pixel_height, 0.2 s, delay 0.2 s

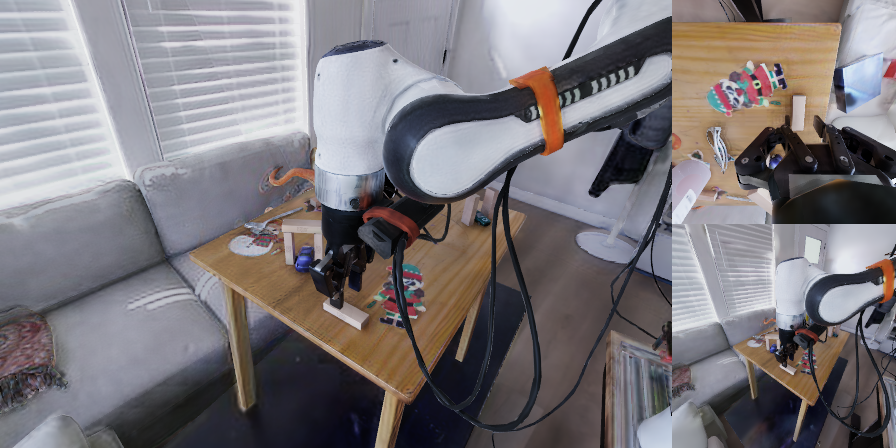R 19 382 409, 0 100 0, -61 0 -79, 46. Camera 433, 0 53 85, 100 -1 0

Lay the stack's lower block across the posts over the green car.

R346299038500500500501
